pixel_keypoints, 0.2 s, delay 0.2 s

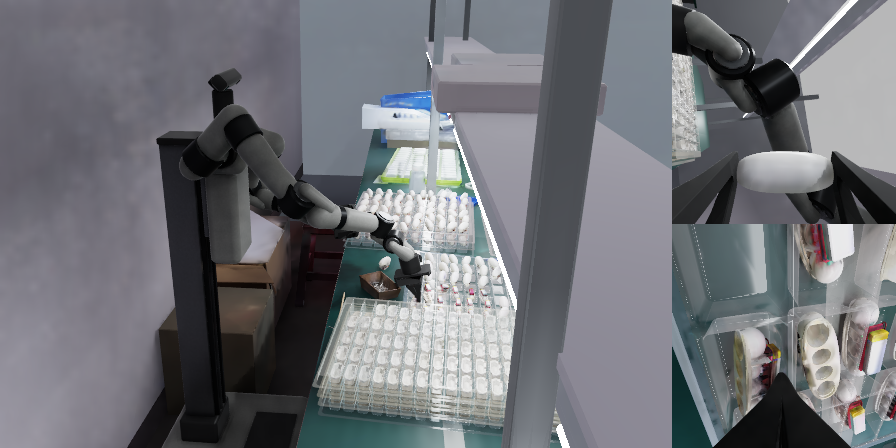R 242 217 1828, 27 93 26, 94 -20 -27, 0. L 59 -10 1919, 45 -4 -89, -12 -99 -2, 58. Camera 859, 0 -94 -34

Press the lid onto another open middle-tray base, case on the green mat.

R569557504575613504582611504 L502497500518478500521512500
